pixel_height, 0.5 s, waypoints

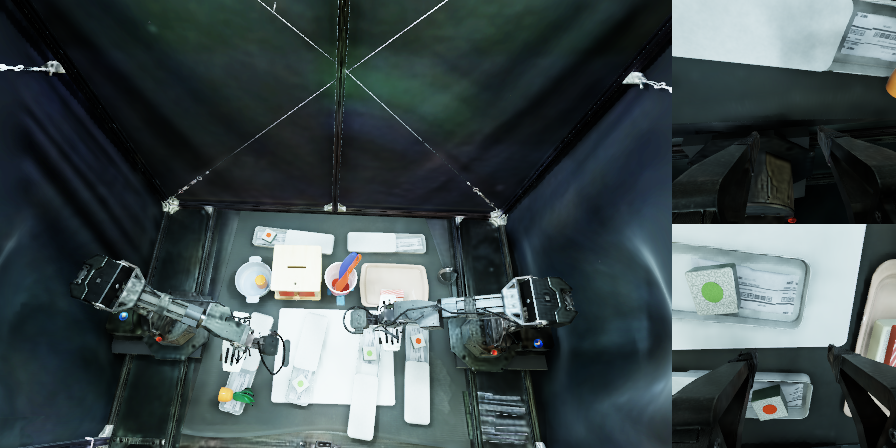R 163 1150 208, -9 100 0, -1 0 100, 52. L -281 1131 158, -31 95 2, -7 0 -100, 45. Camera 1234, 2 90 43, 100 -2 0

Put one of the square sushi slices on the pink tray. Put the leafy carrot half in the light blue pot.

R372351081500500490501 L224395092503498539499
